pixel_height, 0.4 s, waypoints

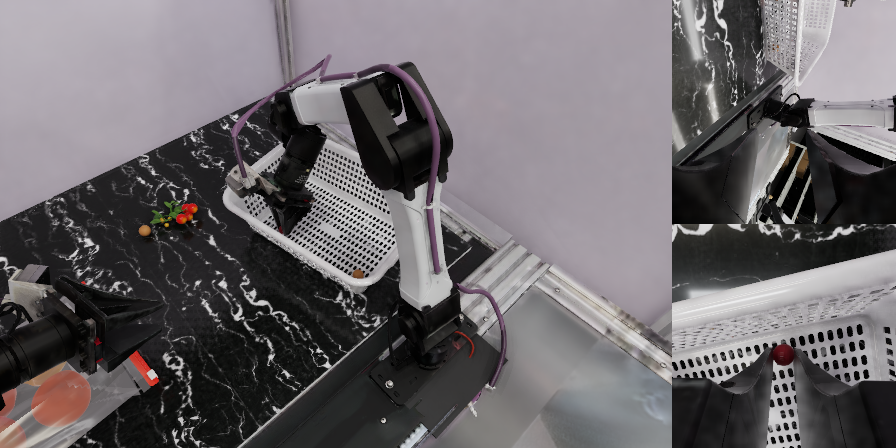R -105 636 524, -44 78 -44, -65 6 76, 16. L -248 510 267, 53 43 73, 24 -90 35, 40. Camera 698, 0 77 64, 100 0 0

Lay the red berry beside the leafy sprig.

R273185166507505502485 L148317188500500500501
